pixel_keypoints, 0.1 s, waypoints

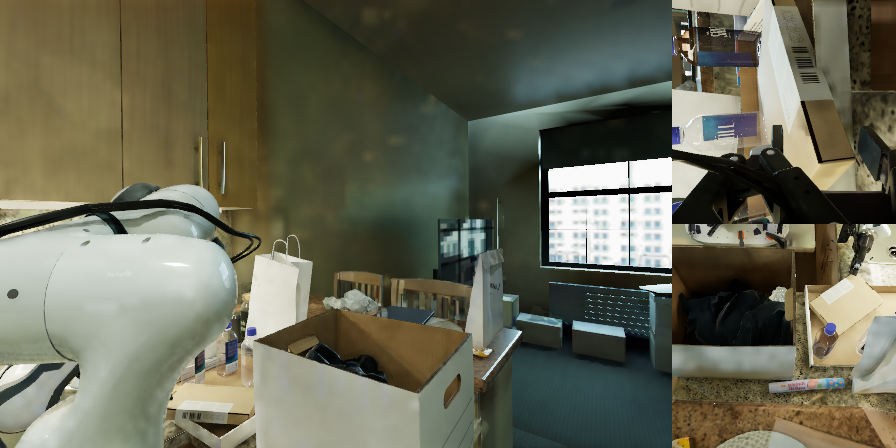R -422 460 800, 78 35 52, -26 94 -25, 58. Camera 514, -1 -100 0

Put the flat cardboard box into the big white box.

R280772510341749515327804511
